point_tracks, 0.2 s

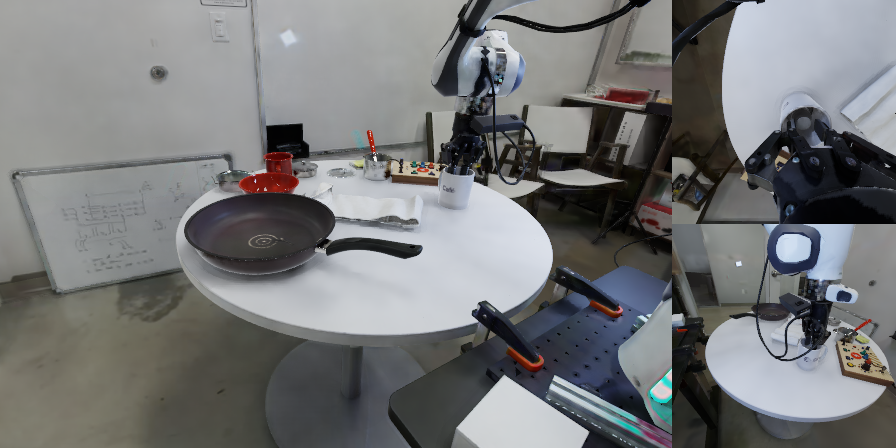R 327 -131 969, -4 87 49, -92 16 -37, 39. Camera 402, 2 -89 -45
0: (467.0, 130.8, 0.911)
1: (465.8, 174.1, 0.980)
2: (448.6, 176.5, 0.958)

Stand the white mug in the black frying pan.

0: (469.4, 119.8, 0.897)
1: (468.4, 164.4, 0.966)
2: (450.8, 166.8, 0.944)
